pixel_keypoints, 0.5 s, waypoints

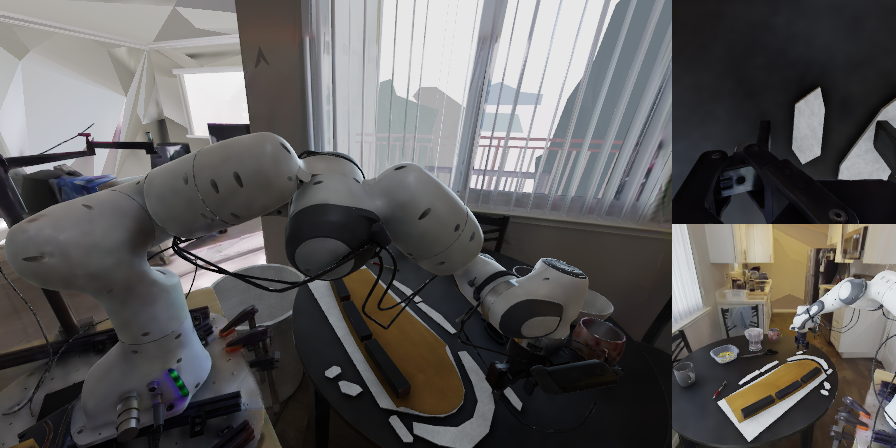R 407 392 626, -2 92 40, -99 4 -14, 76. Camera 627, 0 -92 -39

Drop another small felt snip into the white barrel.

R691701510696751509657762506
